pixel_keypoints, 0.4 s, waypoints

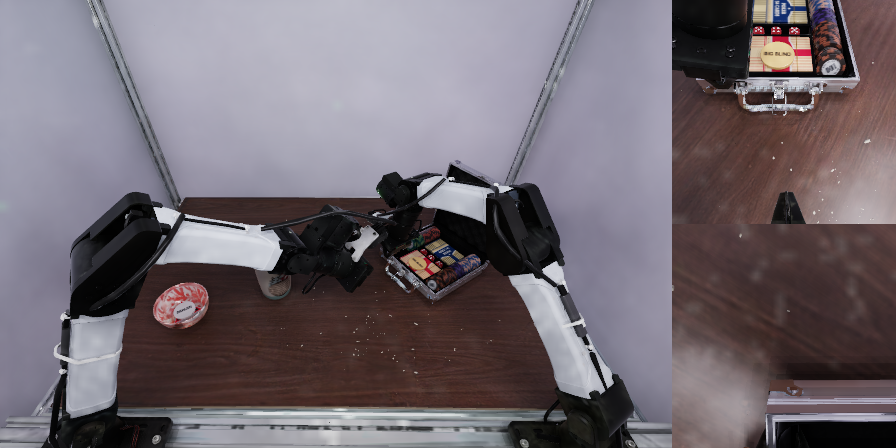R 146 80 874, -15 66 74, 83 -32 46, 13. L 71 106 711, 63 26 73, 53 54 -65, 0. Camera 652, 0 -77 -63

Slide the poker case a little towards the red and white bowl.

R566500502551544506558539502 L497556500
